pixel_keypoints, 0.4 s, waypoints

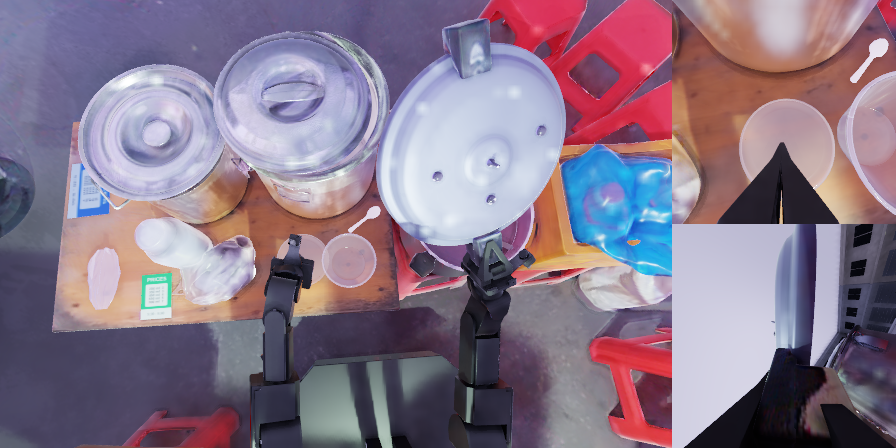R 290 34 760, -26 -80 -55, -28 -48 83, 29. L -98 89 1024, 11 -35 93, 98 18 -5, 0. Camera 1068, -1 -23 -97

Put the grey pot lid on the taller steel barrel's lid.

R595549408585480413580473384
